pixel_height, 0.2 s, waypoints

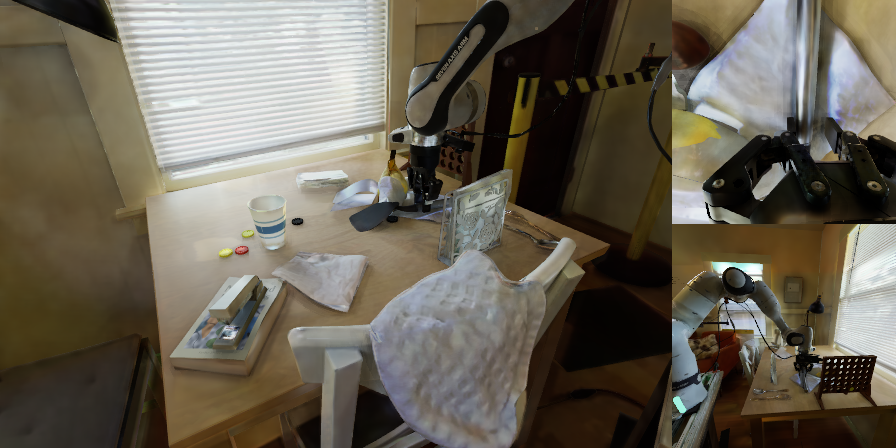R 207 420 867, 1 100 -1, 31 -1 -95, 38. Camera 441, -3 47 88, 100 6 0

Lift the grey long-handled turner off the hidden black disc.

R421206017501499500462
